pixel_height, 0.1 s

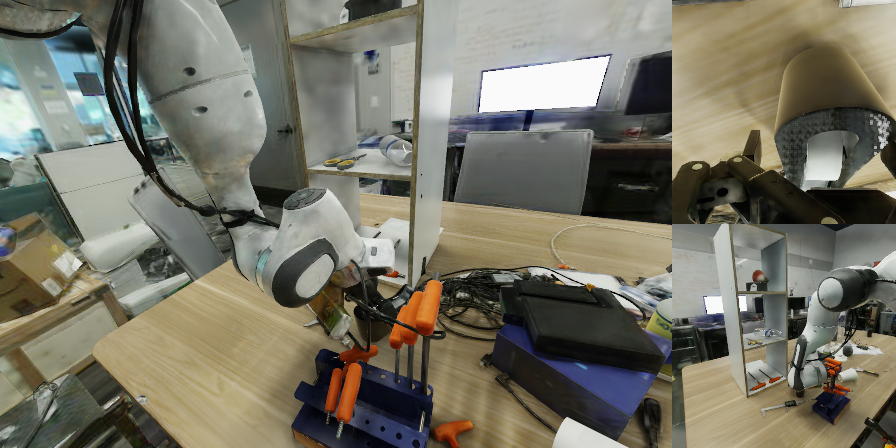R 62 441 455, 35 91 21, -51 0 86, 84. Camera 479, -4 42 91, 100 8 0

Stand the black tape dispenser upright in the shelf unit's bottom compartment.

R380314040500500500496
